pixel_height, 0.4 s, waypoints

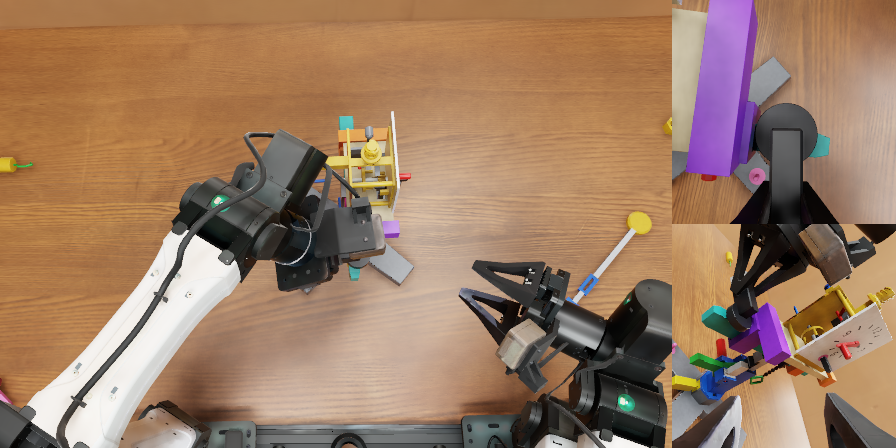R 171 668 166, -87 8 48, 21 -83 52, 44. L -2 703 208, 46 89 7, 15 0 -99, 14. Camera 913, 0 94 34, 100 0 0

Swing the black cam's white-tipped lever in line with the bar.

R477282246500500500501 L336255216501501497486
